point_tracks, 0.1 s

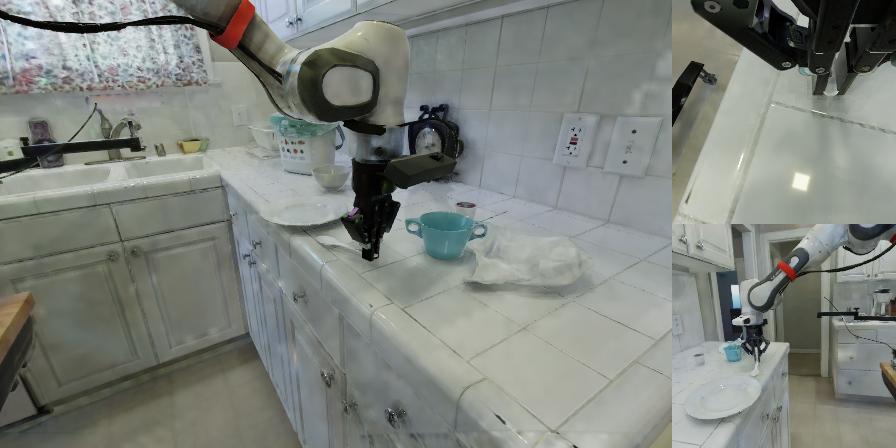R 62 50 577, 0 93 37, 70 -27 66, 12. Camera 286, -3 -93 -37
0: (373.8, 186.3, 0.532)
1: (365.3, 255.1, 0.567)
2: (376.7, 249.2, 0.588)

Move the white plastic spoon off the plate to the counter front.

0: (375.1, 189.4, 0.533)
1: (368.7, 256.1, 0.574)
2: (375.6, 252.2, 0.587)
